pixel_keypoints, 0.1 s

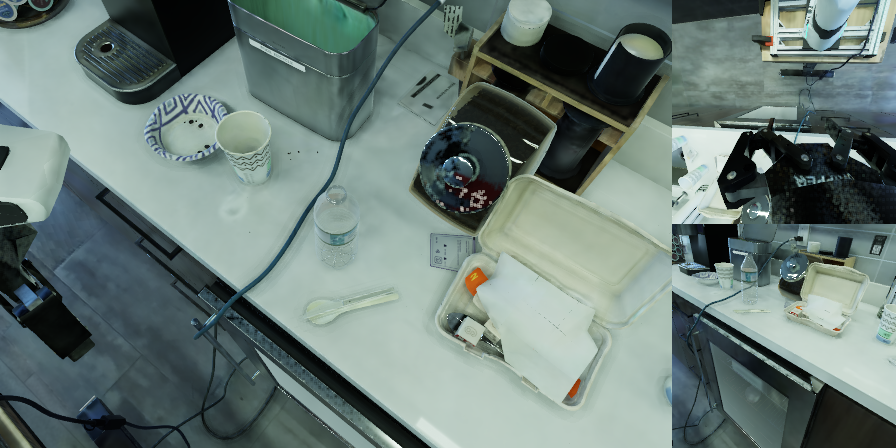R -258 91 459, 4 63 78, -77 -48 43, 88. Camera 752, -1 -45 -89

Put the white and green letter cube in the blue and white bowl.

R210524516310686517244591514
